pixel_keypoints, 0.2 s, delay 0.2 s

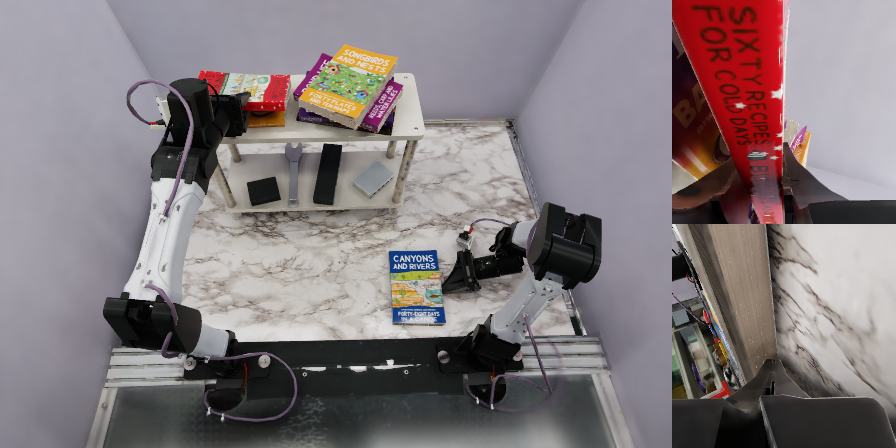R 286 168 975, -87 24 44, 50 43 75, 0. L -191 -254 757, 4 -68 74, 1 -74 -68, 18. Camera 945, 0 -49 -87

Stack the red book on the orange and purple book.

R655583500606593500609596500 L392358504404310514406324497
